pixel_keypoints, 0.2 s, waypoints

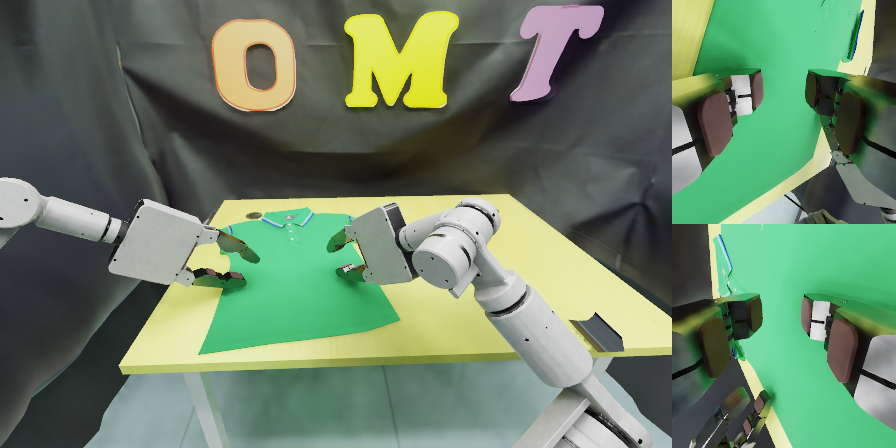R 6 94 849, -44 23 87, 34 94 -8, 57. L -225 115 809, 67 34 66, 53 -85 -9, 60. Base. Camera 533, 0 -88 -48

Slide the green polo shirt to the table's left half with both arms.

R528534474499523478511568478 L360538480414540482399576482 B500500500
